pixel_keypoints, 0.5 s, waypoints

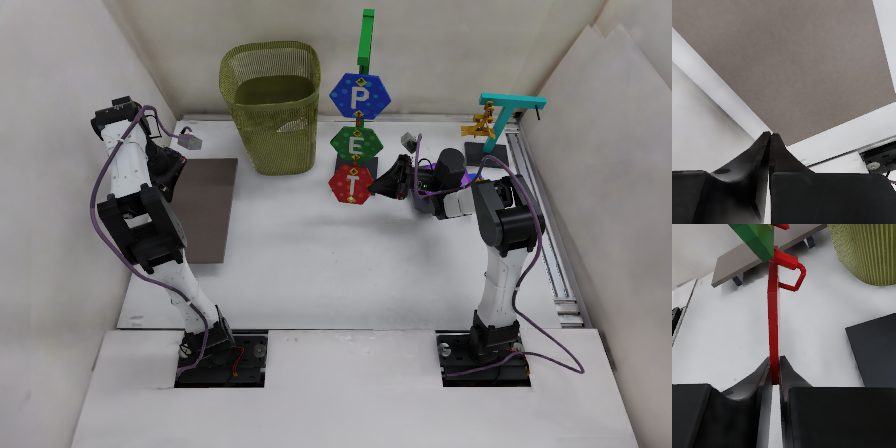R 95 -100 996, -99 -13 6, 13 -58 81, 6. L -410 -70 936, 11 38 92, 87 42 -27, 0. Camera 943, 0 -50 -87

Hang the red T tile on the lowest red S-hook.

R582453505536446509536440503 L306421500337460500331455500
